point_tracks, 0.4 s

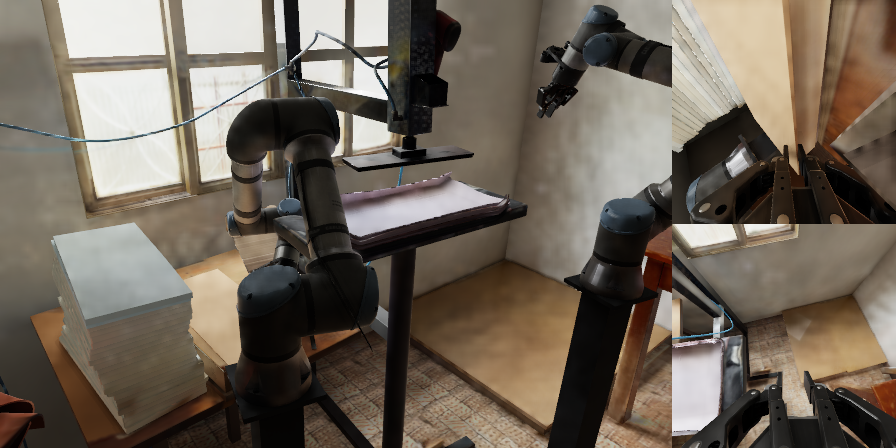R 642 -341 1513, -18 67 72, 92 -14 37, 32. L -165 245 1336, -8 72 -69, 53 62 58, 16. Camera 824, 0 -92 -38
0: (565.1, 78.6, 1.427)
1: (538.4, 113.7, 1.503)
2: (551.4, 112.7, 1.522)
10: (281.9, 279.2, 1.419)
11: (279.1, 317.8, 1.346)
12: (271.0, 311.0, 1.325)

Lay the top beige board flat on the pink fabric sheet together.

0: (565.1, 78.6, 1.427)
1: (538.4, 113.7, 1.503)
2: (551.3, 112.7, 1.522)
10: (285.3, 273.3, 1.419)
11: (278.9, 308.3, 1.336)
12: (275.3, 303.8, 1.324)
